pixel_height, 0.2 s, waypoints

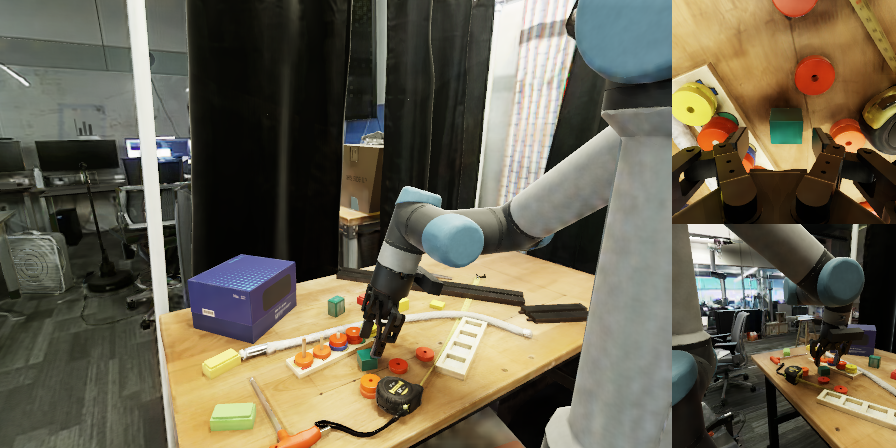R 63 392 608, -30 95 -8, 24 0 -97, 58. Camera 441, 0 25 97, 100 1 0

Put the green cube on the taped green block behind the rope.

R370345041500500500499
